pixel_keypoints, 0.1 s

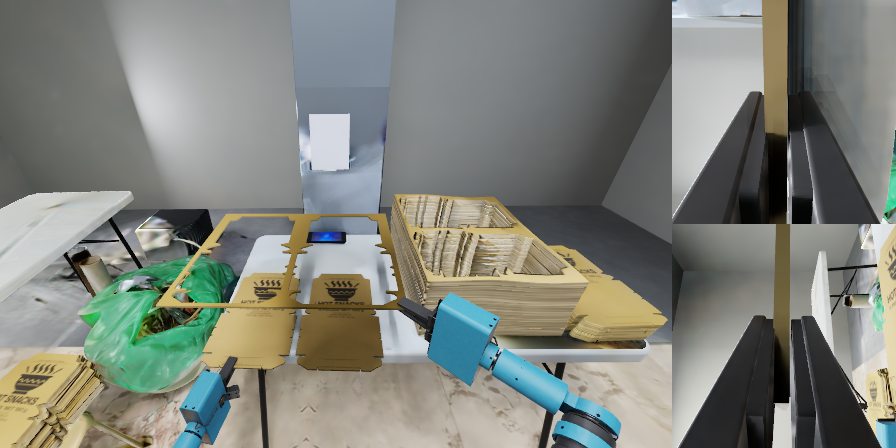R 138 163 579, -71 -34 61, 1 87 50, 5. L -272 363 758, 18 -49 85, 0 87 50, 5. Base. Camera 695, -1 -87 -50

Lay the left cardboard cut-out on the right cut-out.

R629674497570615500569626495 L371777496397709494396703499
